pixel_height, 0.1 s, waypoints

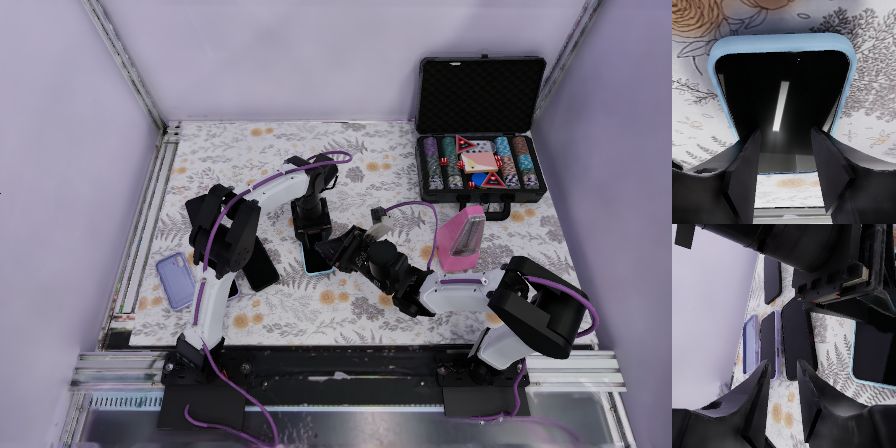R -36 819 415, -66 21 72, 52 82 23, 22. L -66 941 491, 3 100 -1, 98 -3 17, 41. Camera 965, -1 87 50, 100 1 0

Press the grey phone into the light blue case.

R324246146500500500501 L313238043498500501499
